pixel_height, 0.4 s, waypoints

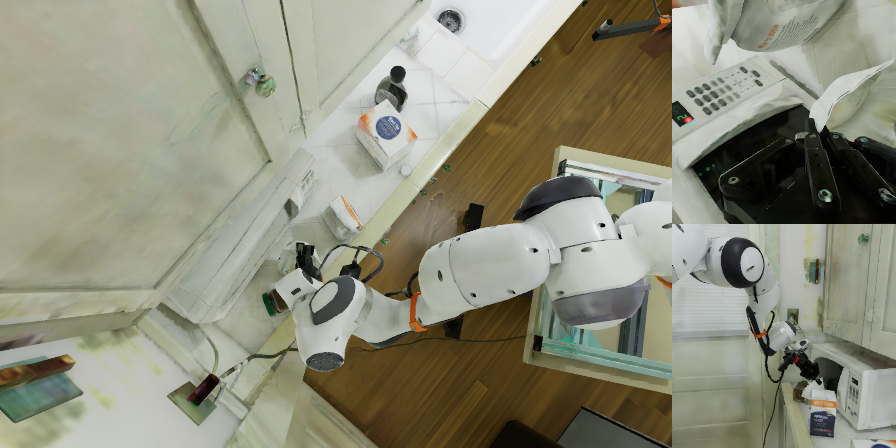R -80 1061 98, -19 71 68, -19 65 -74, 1. Camera 1201, 1 99 15, 100 -1 0

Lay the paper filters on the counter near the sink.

R320213281470516507499
